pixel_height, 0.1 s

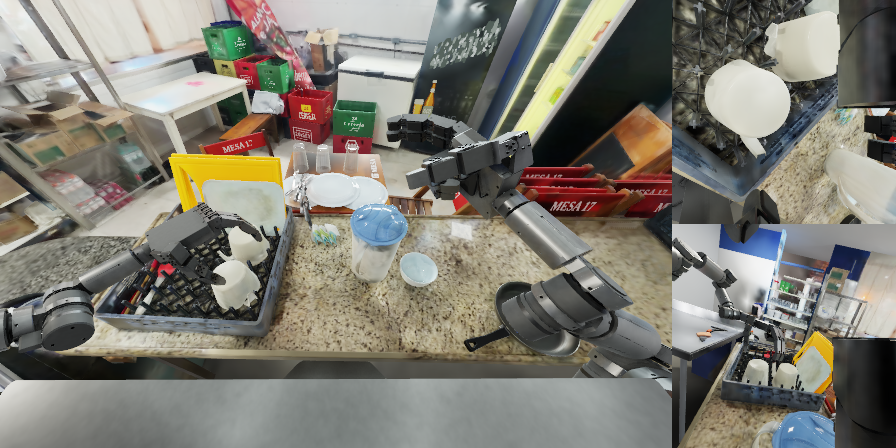R 132 241 352, -95 25 -19, 1 -58 -81, 162, tips -101 3 163, -214 -172 119, -193 -198 119, -51 -80 42, -35 -101 42. L -293 522 346, 32 94 -13, 11 10 99, 122, tips -106 26 157, -172 157 140, -149 179 142, -47 84 40, -28 103 41. Base. Camera 744, 0 73 68, 100 -1 0

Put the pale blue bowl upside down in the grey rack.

R408172503500500500499t500500500i501500501m500500501r500500500l500500500 L232256243498497485499t500501500l500500499 B500500500
